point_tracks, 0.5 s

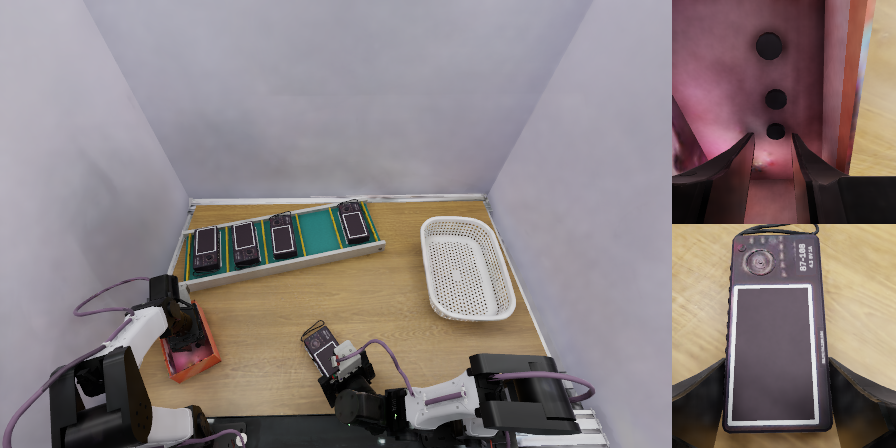R 5 370 794, -50 -30 81, 82 -46 34, 76. L -386 324 852, -10 44 89, 90 -34 27, 29. Camera 887, -1 -62 -78
0: (365.0, 405.0, 0.697)
1: (322.2, 380.4, 0.778)
2: (352.9, 357.4, 0.810)
10: (179.9, 337.3, 0.745)
11: (204.3, 338.4, 0.858)
12: (186.1, 346.3, 0.845)

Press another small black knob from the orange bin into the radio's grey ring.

0: (365.0, 404.9, 0.697)
1: (324.8, 378.3, 0.781)
2: (350.7, 359.0, 0.808)
10: (180.3, 337.0, 0.748)
11: (203.7, 338.3, 0.861)
12: (187.3, 345.5, 0.849)
